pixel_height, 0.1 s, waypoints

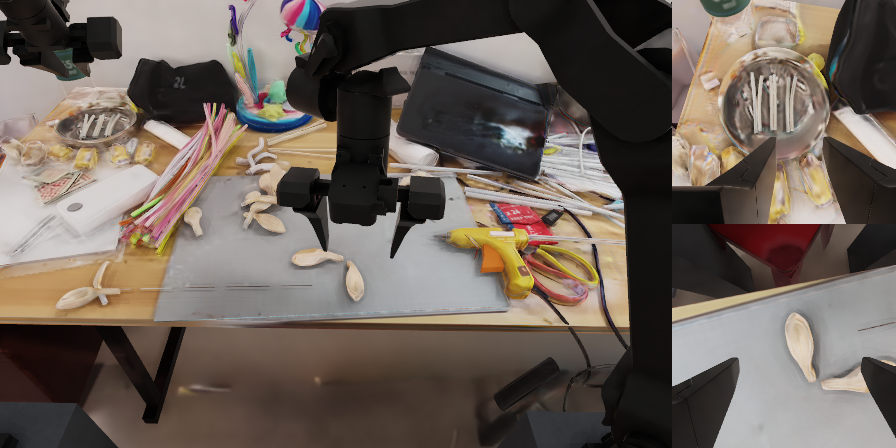R 37 383 361, 2 97 -25, -98 6 17, 79. L -416 310 669, -9 87 49, 98 0 18, 28. Camera 456, 2 69 72, 100 -2 0

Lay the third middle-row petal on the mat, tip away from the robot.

R359245072500564485499 L076071146500500500499
